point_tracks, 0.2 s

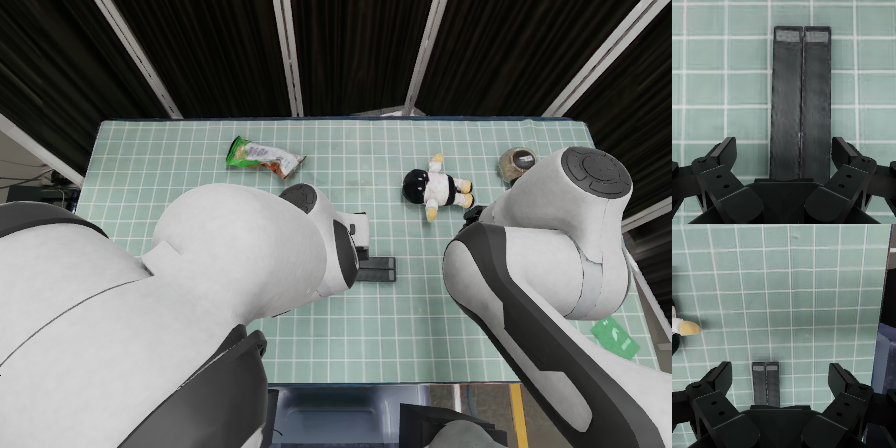R 234 67 665, -8 37 93, -6 93 -37, 85. L 22 80 850, 25 35 90, 0 93 -36, 85. Camera 859, 1 -37 -93
0: (495.6, 239.1, 0.554)
1: (461.9, 234.0, 0.685)
2: (466.2, 289.4, 0.646)
10: (331.6, 242.8, 0.741)
11: (345.5, 280.7, 0.831)
12: (345.1, 237.3, 0.869)

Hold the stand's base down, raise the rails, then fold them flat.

0: (467.1, 239.4, 0.603)
1: (438.8, 235.0, 0.733)
2: (442.1, 286.6, 0.693)
10: (302.8, 241.1, 0.704)
11: (325.6, 272.0, 0.796)
12: (326.0, 244.0, 0.820)
